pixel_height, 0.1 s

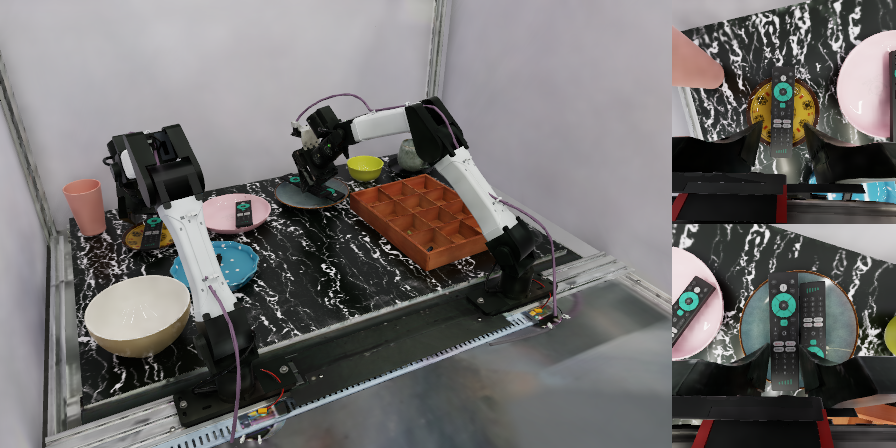R -72 641 1308, -50 70 51, 72 0 70, 44. L -456 629 1106, -16 70 70, 97 -1 23, 65. Camera 705, 0 51 86, 100 0 0

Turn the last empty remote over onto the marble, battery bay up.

R311183068500501500485 L150215080501500500501
